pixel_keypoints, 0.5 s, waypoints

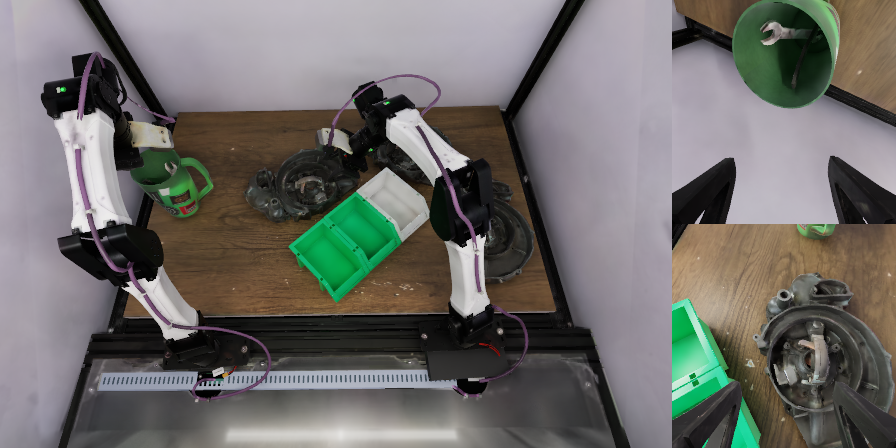R -15 -141 898, -69 41 60, -18 -90 40, 60. L -456 -153 779, -34 19 92, 28 96 -9, 59. Camera 916, -2 -46 -89

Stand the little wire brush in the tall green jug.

R529377500 L276358491294419495284362492
